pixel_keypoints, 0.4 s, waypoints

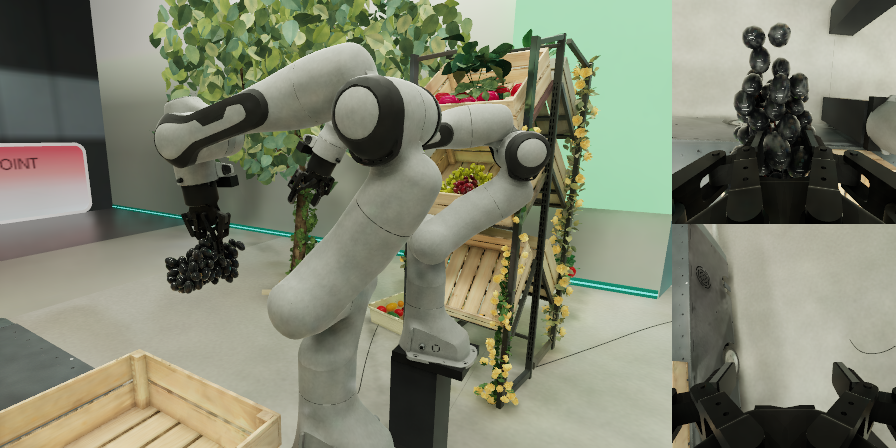R -99 -64 1213, -45 82 36, 67 5 74, 85. L -289 54 956, 11 95 28, 87 4 -49, 33. Camera 625, 0 -98 -20

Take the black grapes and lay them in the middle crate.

R481402480450452463466453481 L383425584395495585393494573
